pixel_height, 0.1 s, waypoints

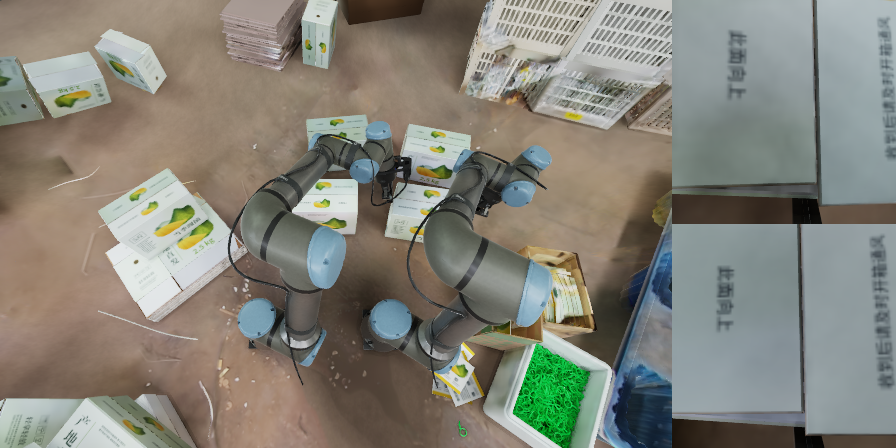R 483 982 563, -29 96 -1, 17 7 98, 0. L 198 982 615, 26 94 -21, -18 -17 -97, 0. Camera 1151, 0 89 46, 100 0 0

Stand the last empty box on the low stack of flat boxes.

R469211170500500500499 L391200170500499500501
